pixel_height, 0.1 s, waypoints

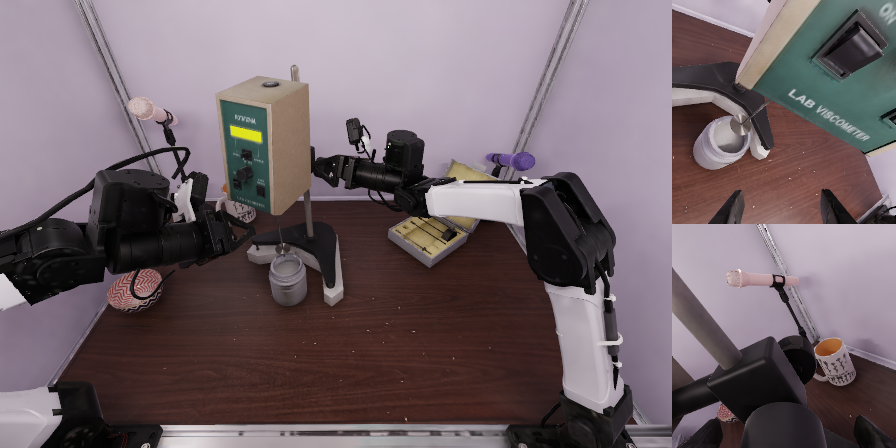R -27 345 628, -91 3 42, 39 44 81, 81. L -165 355 405, 57 46 68, 77 -59 -24, 47. Camera 641, 0 63 77, 100 0 0

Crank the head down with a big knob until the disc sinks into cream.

R323167294500502500495 L239235285501500500500
